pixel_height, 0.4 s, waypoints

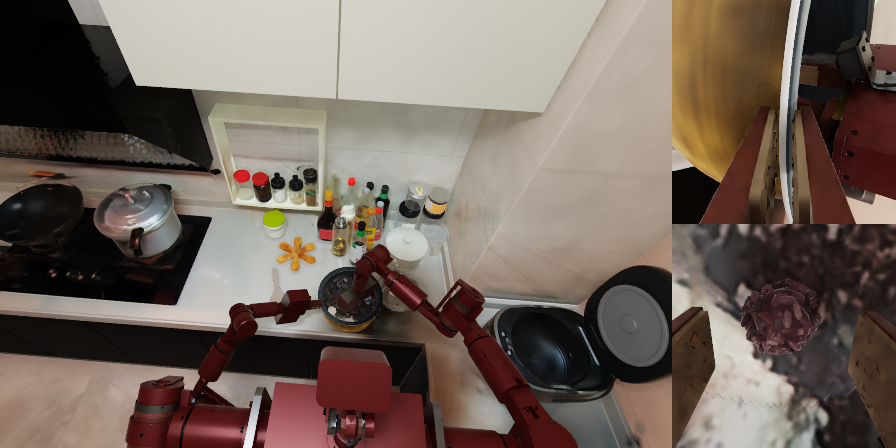R 102 1154 566, -4 100 3, 78 1 62, 47. L -28 1088 540, 85 42 32, 39 -91 15, 4. Camera 1224, 2 77 64, 100 -3 0

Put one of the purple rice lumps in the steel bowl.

R353310032500500500499 L318304136500500500496
